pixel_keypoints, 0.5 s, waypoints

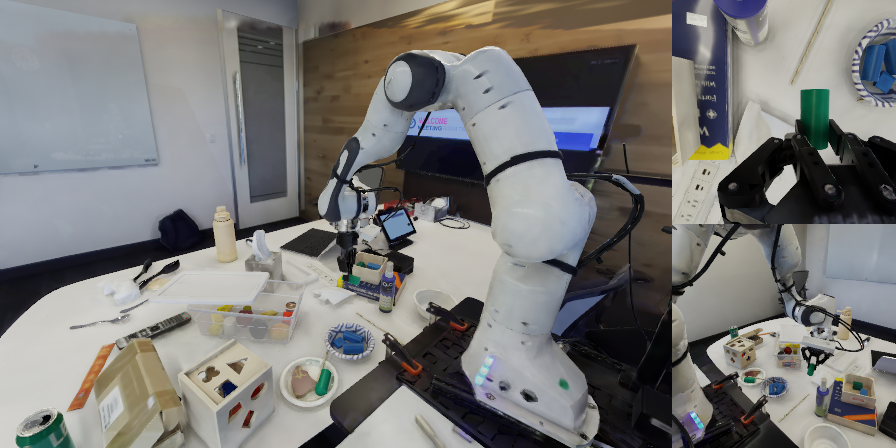R 42 182 1017, 4 98 20, -36 20 -91, 30. Camera 658, 3 -94 -34

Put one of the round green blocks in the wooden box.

R525499646529543620528545649
